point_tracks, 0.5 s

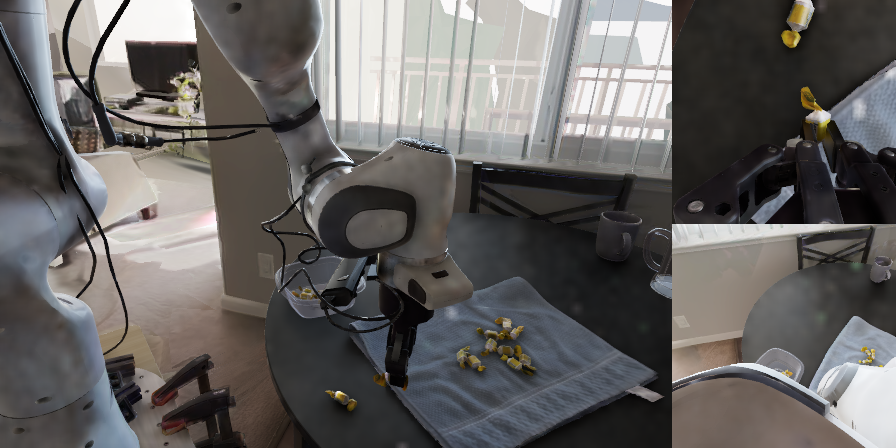R 91 222 650, -4 92 40, 31 -37 88, 13. Camera 531, 2 -91 -41
0: (405.9, 306.2, 0.603)
1: (395.7, 382.5, 0.636)
2: (399.9, 367.4, 0.665)

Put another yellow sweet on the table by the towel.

0: (365.6, 343.3, 0.596)
1: (360.6, 415.1, 0.635)
2: (362.9, 404.6, 0.653)
